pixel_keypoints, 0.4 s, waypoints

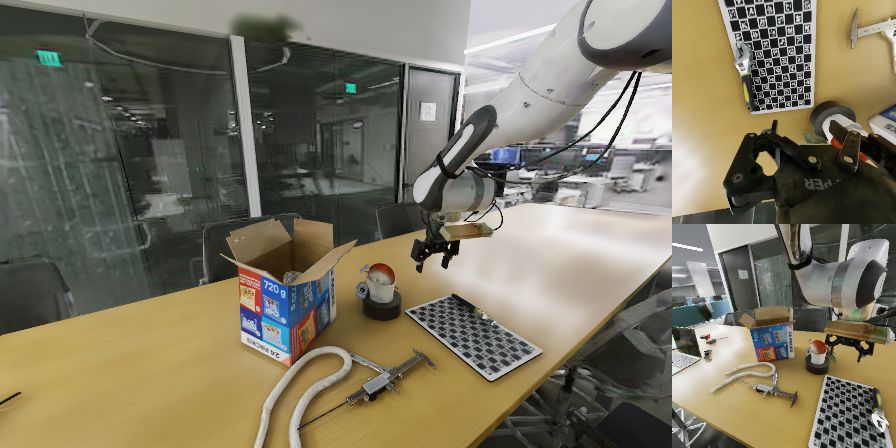R 289 139 817, -4 93 36, -95 8 -31, 88. Camera 531, -3 -96 -29

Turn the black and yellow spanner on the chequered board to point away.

R645538513654588503626598503
